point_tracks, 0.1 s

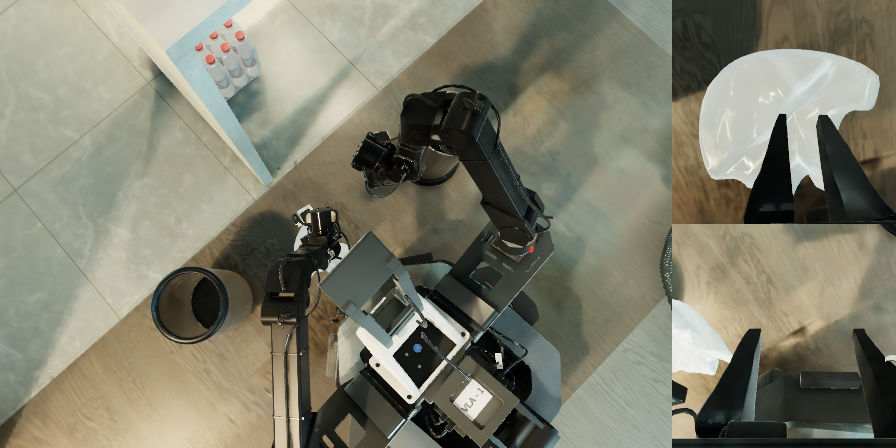R 121 -123 1062, -7 -3 100, 97 -22 6, 49. L -56 26 1166, -20 -20 96, 86 -50 8, 14. Camera 1405, 0 -15 -99
0: (391.9, 172.3, 0.942)
1: (369.6, 179.7, 1.059)
2: (395.1, 174.1, 1.064)
10: (323.7, 243.0, 1.051)
11: (321.6, 229.9, 1.167)
12: (311.3, 235.9, 1.164)

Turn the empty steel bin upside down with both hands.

0: (391.9, 172.3, 0.942)
1: (369.5, 179.7, 1.060)
2: (395.2, 174.1, 1.064)
10: (322.8, 243.2, 1.052)
11: (318.8, 231.5, 1.168)
12: (312.8, 235.0, 1.167)
